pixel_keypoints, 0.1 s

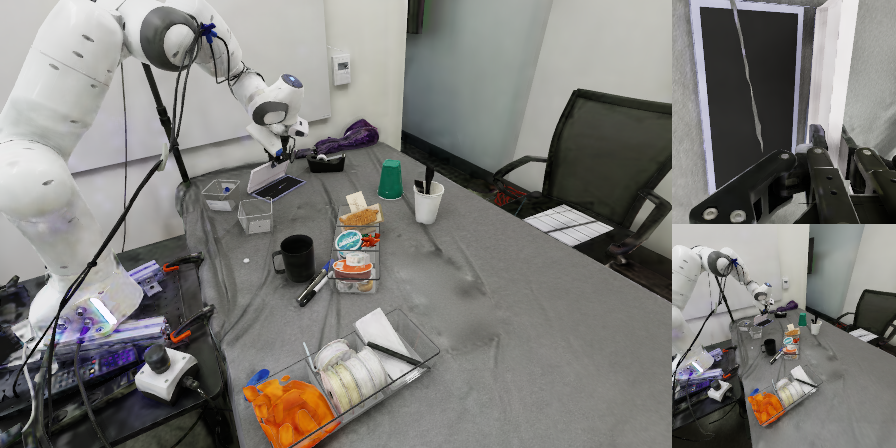R -234 -224 1264, -31 57 76, -71 -67 22, 10. Camera 626, -6 -82 -57

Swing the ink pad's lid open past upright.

R435359497436406488432402489
